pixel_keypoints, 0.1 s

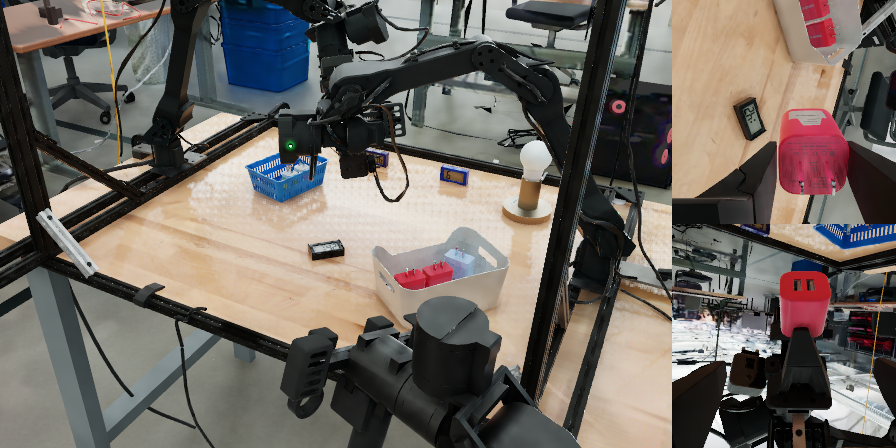R 17 -175 1102, -2 -25 97, -99 13 2, 79. L 12 -184 1177, 13 95 -28, -3 -27 -96, 33. Camera 647, 0 -86 -50

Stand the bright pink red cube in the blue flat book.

R512358504540340504479352504 L498262500506342506507356495
